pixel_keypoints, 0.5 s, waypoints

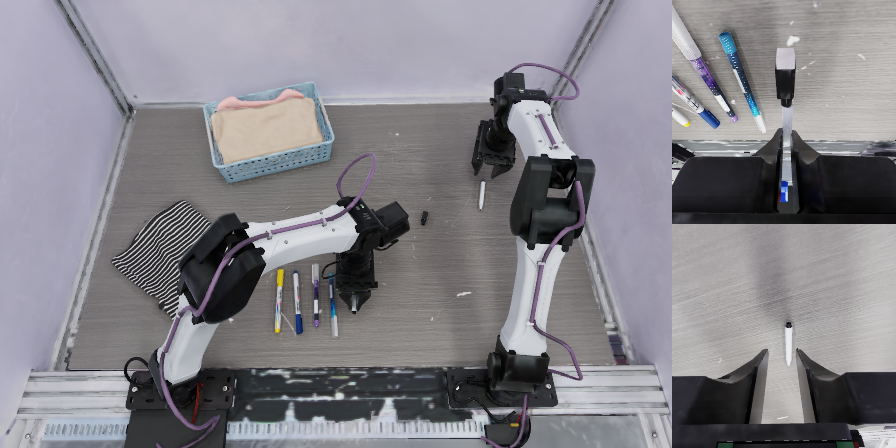R 350 -126 1083, 7 25 97, 97 20 -12, 34. L 36 159 940, 1 55 83, 100 0 -1, 8. Camera 949, -2 -49 -87

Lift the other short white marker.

R664391507638418507664425505 L518580510522613514513613514
